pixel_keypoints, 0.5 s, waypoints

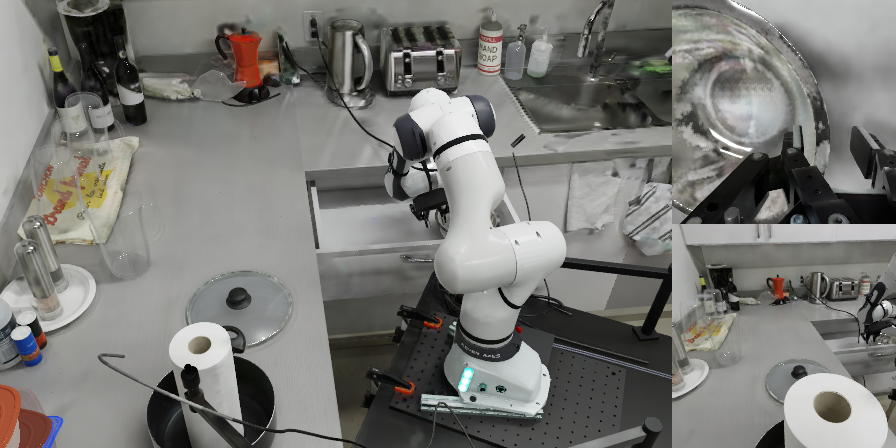R 308 -4 2026, 26 72 64, -96 27 8, 41. Camera 1165, 0 -77 -64

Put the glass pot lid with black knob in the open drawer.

R586404440602448444579457441
